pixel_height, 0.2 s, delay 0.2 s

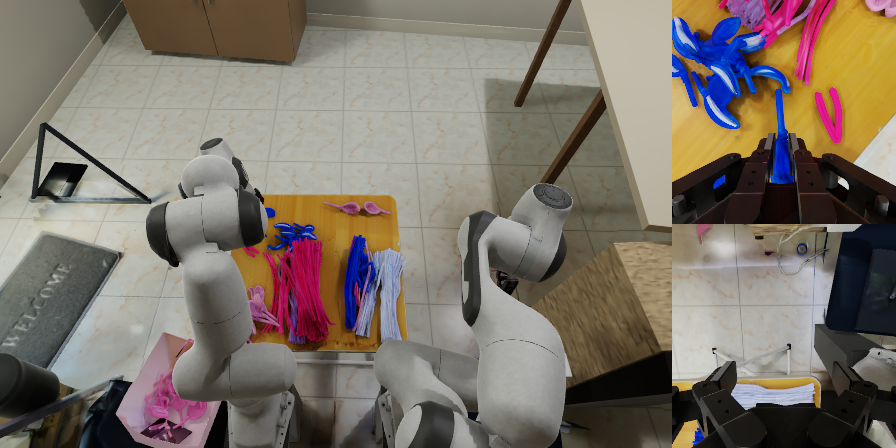R 378 940 440, -2 100 -1, -4 -1 -100, 85. L -290 1168 744, 22 96 -19, -77 5 -63, 12. Camera 1247, -1 85 53, 100 1 0

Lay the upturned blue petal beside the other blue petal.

R494275307500500500501 L255225033500494502488
